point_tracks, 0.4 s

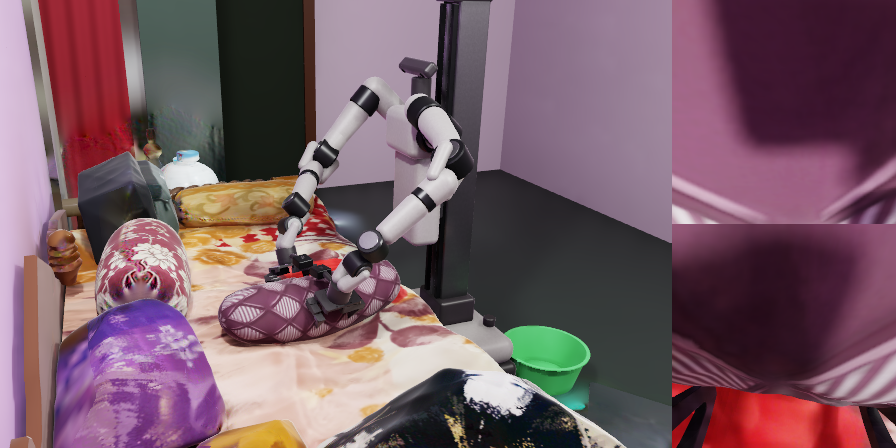R -109 195 1743, 23 97 1, -85 20 -49, 89. L -14 242 1597, -22 75 63, 84 -19 51, 89. Camera 819, 0 -94 -34
0: (286.4, 252.7, 1.743)
1: (313.5, 290.3, 1.770)
2: (278.6, 300.4, 1.717)
10: (340.8, 287.8, 1.522)
11: (348.3, 314.9, 1.625)
12: (311.6, 326.4, 1.569)

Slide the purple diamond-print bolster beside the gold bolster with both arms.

0: (287.0, 251.3, 1.750)
1: (313.7, 289.1, 1.776)
2: (279.0, 298.8, 1.722)
10: (338.0, 285.5, 1.534)
11: (345.9, 312.2, 1.637)
12: (309.1, 323.5, 1.583)
